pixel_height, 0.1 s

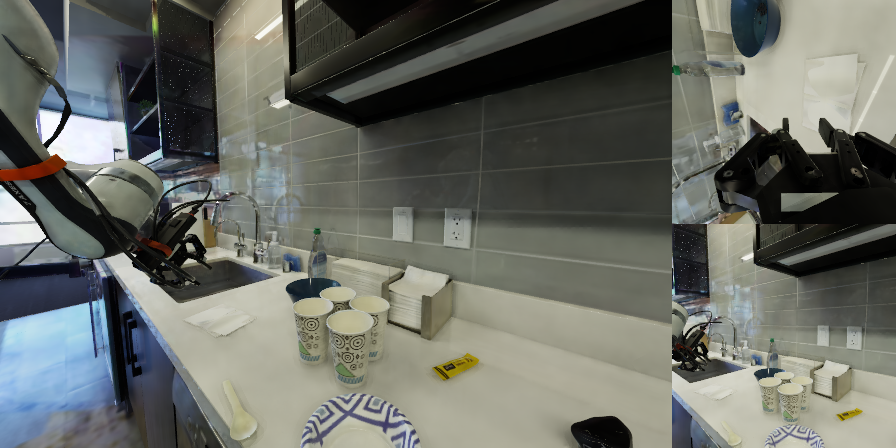R -356 194 621, 36 69 63, -36 73 -58, 40. Camera 340, 0 10 100, 100 0 0

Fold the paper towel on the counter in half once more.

done
